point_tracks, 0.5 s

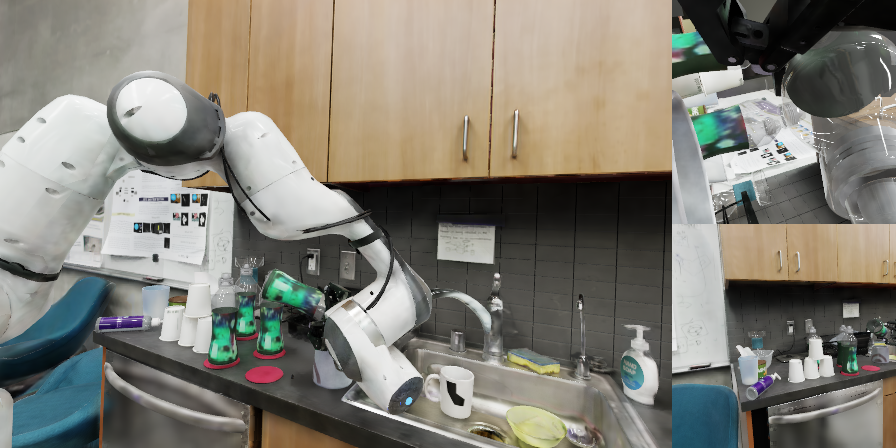R -47 188 777, -45 -20 87, 40 -92 0, 69. Camera 499, 4 -100 0
0: (339.1, 326.3, 0.673)
1: (308.8, 319.6, 0.777)
2: (323.6, 285.6, 0.777)

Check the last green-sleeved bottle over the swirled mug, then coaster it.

0: (324.7, 327.6, 0.683)
1: (299.2, 309.0, 0.786)
2: (310.0, 291.4, 0.786)
